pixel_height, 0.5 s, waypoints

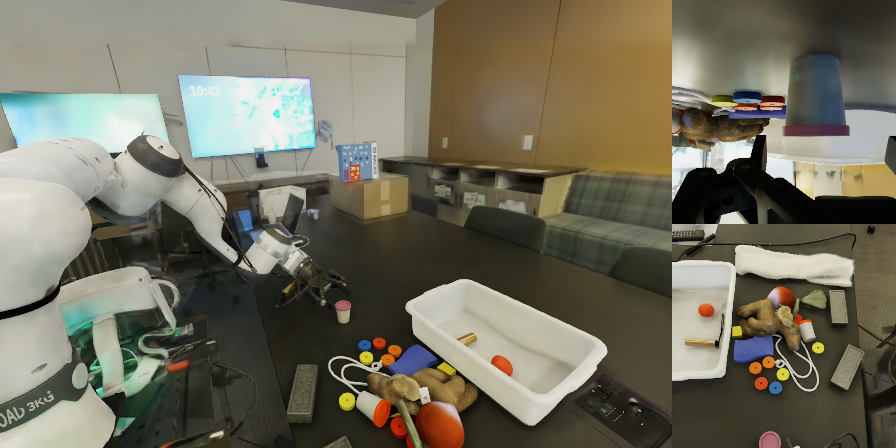R -8 489 742, 73 44 -52, 59 -2 81, 82. Camera 553, -2 30 95, 100 5 0

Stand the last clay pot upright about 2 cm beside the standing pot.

R337292128509480529493
